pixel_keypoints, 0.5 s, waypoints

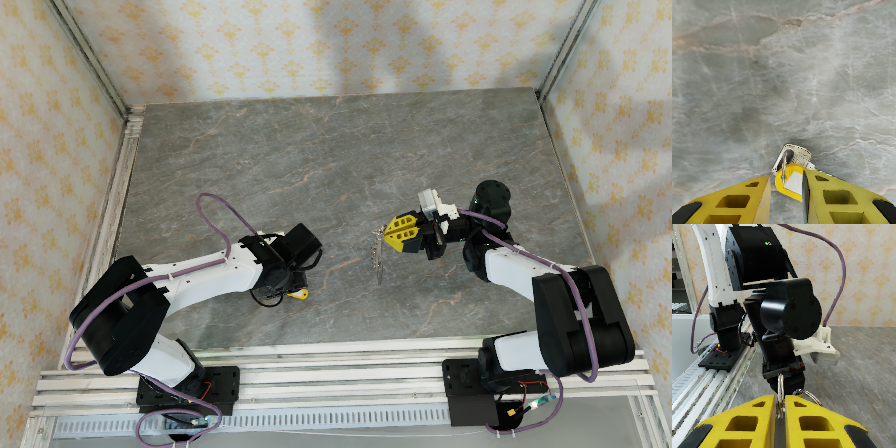R 99 21 849, -99 13 -5, -14 -86 50, 3. L -110 127 1004, 3 24 97, 96 -27 4, 15. Camera 975, -2 -48 -88

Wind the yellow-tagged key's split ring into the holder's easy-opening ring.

R617505500555524501552511498 L442577509456585508443591508
